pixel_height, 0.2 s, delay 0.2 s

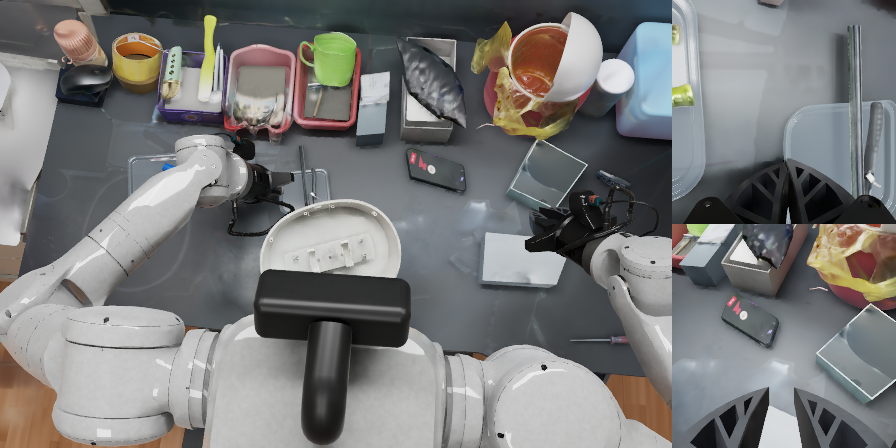R 332 975 277, -29 76 59, 94 12 31, 16. L -111 1150 380, 38 91 18, 92 -39 7, 4. Camera 1165, 0 96 26, 100 0 0

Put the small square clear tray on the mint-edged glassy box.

R523212181490498500499 L279191017500500500514
